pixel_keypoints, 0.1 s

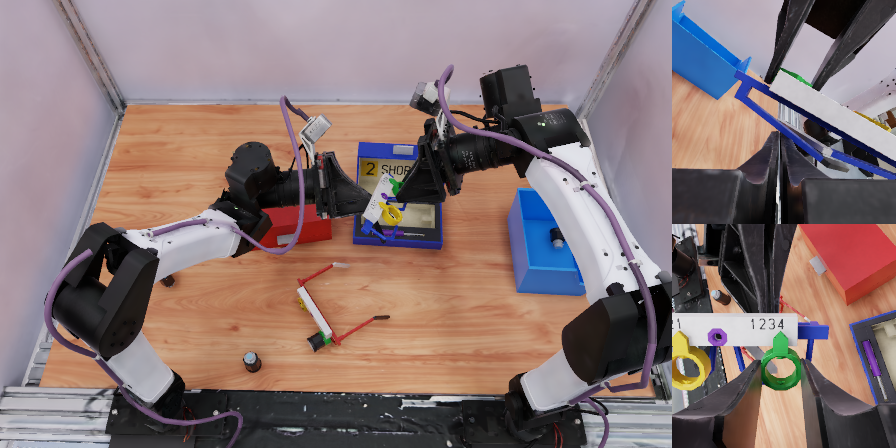R 108 -57 797, -87 15 47, 31 -58 75, 29. L 60 -34 818, 99 -9 -5, -2 25 -97, 0. Camera 942, -2 -53 -85

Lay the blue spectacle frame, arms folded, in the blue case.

R646422500567455506571436495 L459477494534470486534465486
